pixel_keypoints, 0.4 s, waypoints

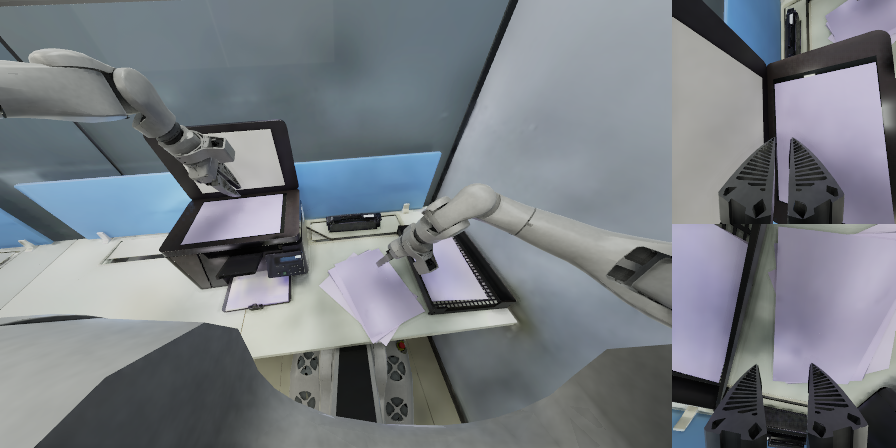R 203 135 742, -15 43 89, -88 35 -32, 88. L -342 -116 663, 12 36 92, 11 92 -37, 24. Base. Head 3 45. Camera 687, -3 -71 -70

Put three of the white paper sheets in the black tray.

R562541523560546522536565518 L375398383400453385402432404 E500500
